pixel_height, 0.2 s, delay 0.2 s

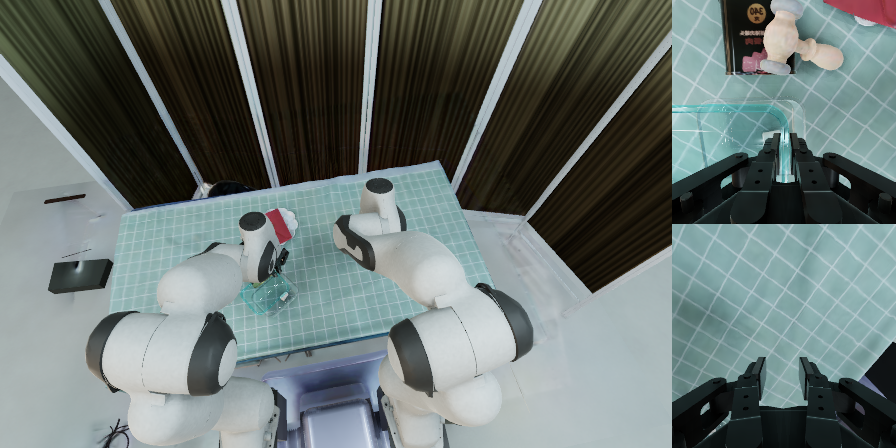R 93 1021 542, -2 100 -6, 70 -3 -71, 30. L -217 1077 504, 2 100 3, 72 -4 70, 9. Camera 1216, -1 84 54, 100 1 0

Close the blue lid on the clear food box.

R377253200507497497500 L282270117492498509491
